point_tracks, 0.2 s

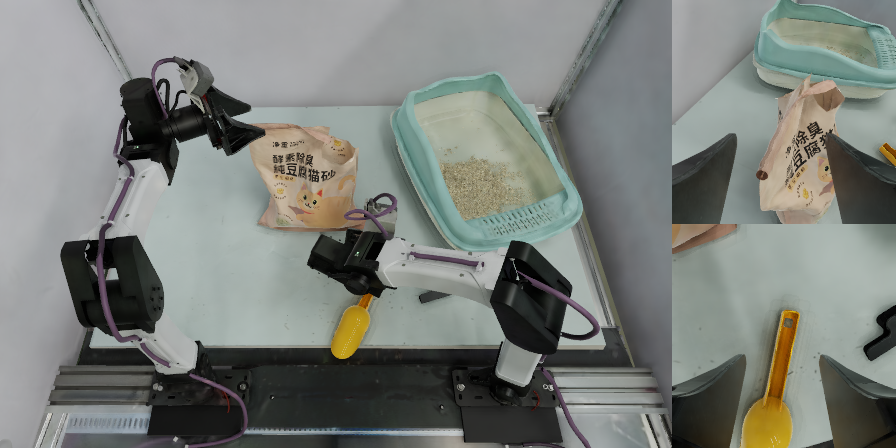R 82 88 937, 25 -20 95, 96 19 -21, 61. L -165 -205 863, 89 -37 25, 45 74 -50, 71. Camera 949, -3 -51 -86
0: (364.1, 284.7, 0.823)
1: (356.2, 262.0, 0.945)
2: (394.0, 270.1, 0.928)
10: (190.2, 138.3, 0.832)
11: (259.3, 133.3, 0.840)
12: (242.5, 104.1, 0.886)

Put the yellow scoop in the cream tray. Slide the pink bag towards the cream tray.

0: (359.1, 290.0, 0.819)
1: (356.9, 263.5, 0.940)
2: (391.8, 275.6, 0.921)
10: (189.3, 130.7, 0.836)
11: (257.5, 130.1, 0.839)
12: (245.5, 99.4, 0.879)
